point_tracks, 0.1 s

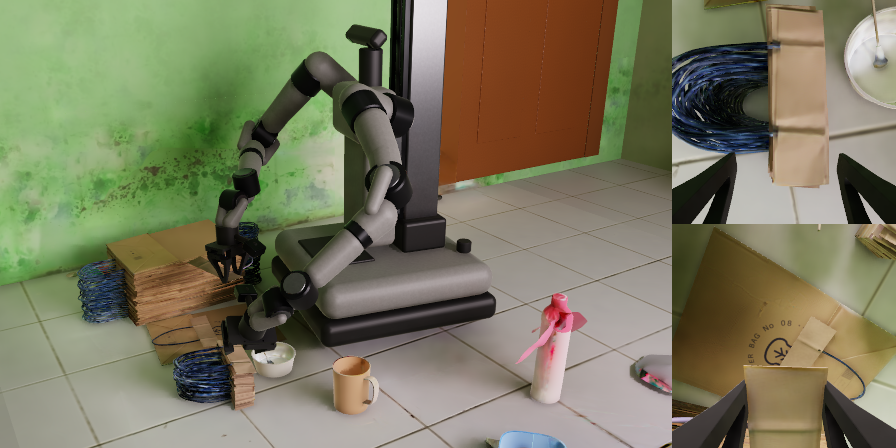R -264 131 1799, 3 96 28, -60 25 -76, 43. L -205 273 1559, -33 60 73, 92 3 40, 64. Base. Camera 921, 0 -94 -34
0: (227.4, 230.3, 1.765)
1: (239.7, 272.3, 1.823)
2: (221.8, 279.9, 1.774)
10: (255.5, 321.7, 1.472)
11: (260.1, 348.7, 1.575)
12: (222.7, 350.2, 1.542)
base: (0.000, 0.000, 0.000)

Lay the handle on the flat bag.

0: (227.0, 240.4, 1.776)
1: (240.5, 282.5, 1.828)
2: (222.0, 289.2, 1.788)
10: (255.5, 321.6, 1.472)
11: (260.1, 348.7, 1.575)
12: (222.4, 350.2, 1.542)
base: (0.000, 0.000, 0.001)
